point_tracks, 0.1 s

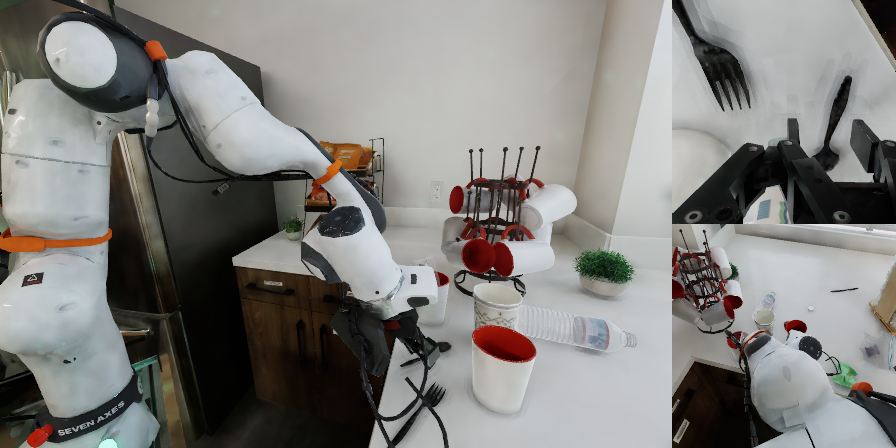R 168 259 540, 48 77 42, -45 -20 87, 44. Camera 426, -5 -96 -27
0: (397.7, 316.7, 0.490)
1: (432.9, 365.3, 0.513)
2: (409.8, 345.4, 0.568)

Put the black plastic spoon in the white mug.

0: (383.4, 313.3, 0.487)
1: (419.1, 361.2, 0.512)
2: (396.8, 341.4, 0.567)
